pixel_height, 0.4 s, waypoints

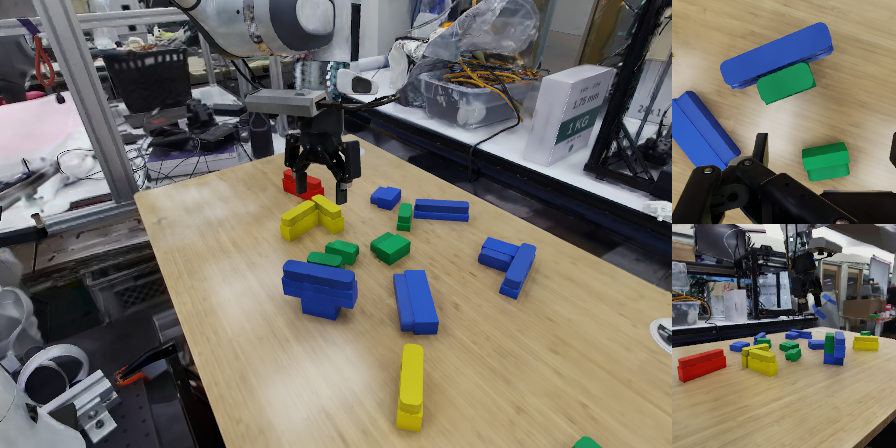R -42 326 564, -7 97 -24, -77 10 63, 88. Camera 507, -3 56 83, 100 5 0

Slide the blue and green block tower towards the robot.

R330267058473461528500
